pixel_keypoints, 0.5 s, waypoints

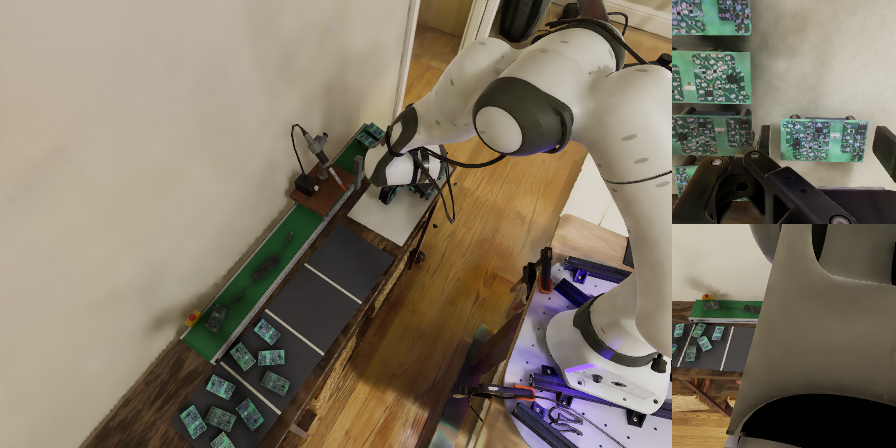R 167 -92 1180, -7 47 88, -56 71 -42, 77. Camera 993, 0 -51 -86

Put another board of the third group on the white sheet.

R564415482564436482549467485
